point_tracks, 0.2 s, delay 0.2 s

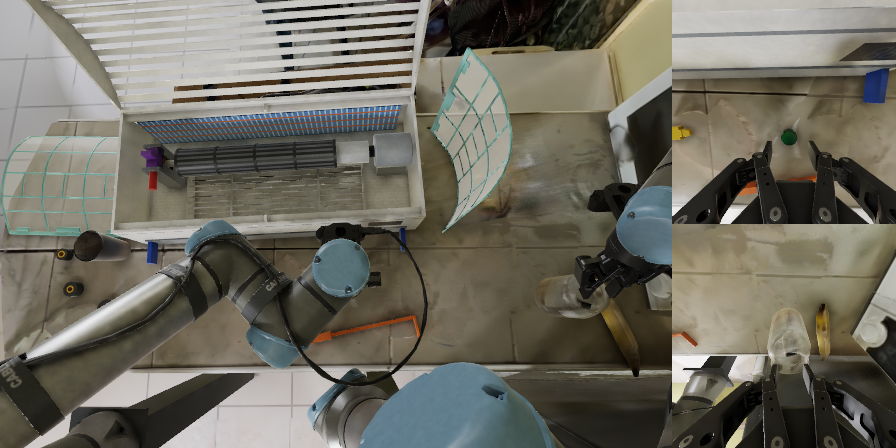R 465 118 664, 6 67 74, 100 -5 -4, 41. L 18 124 790, 4 21 98, 100 -5 -3, 58. Camera 852, -5 -21 -98
0: (634.5, 248.4, 0.575)
1: (581.1, 291.5, 0.665)
2: (616.6, 290.0, 0.663)
10: (343.1, 279.4, 0.673)
11: (363.0, 282.1, 0.789)
12: (326.1, 283.7, 0.791)

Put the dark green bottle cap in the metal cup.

0: (634.6, 248.4, 0.575)
1: (580.9, 291.5, 0.665)
2: (616.9, 289.9, 0.663)
10: (344.1, 281.0, 0.710)
11: (362.9, 283.4, 0.826)
12: (327.7, 284.9, 0.829)
